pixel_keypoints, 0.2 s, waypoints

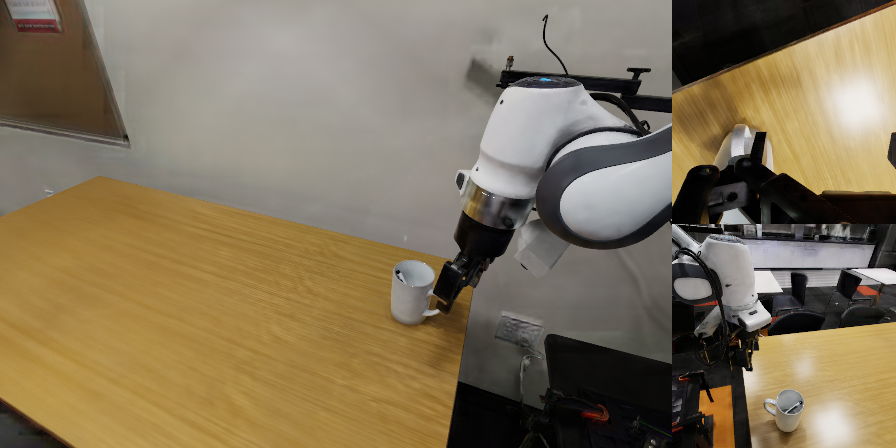R 202 123 587, -8 82 57, -71 35 -61, 88. Camera 618, -1 -84 -54

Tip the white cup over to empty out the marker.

R638515565631572560600615570
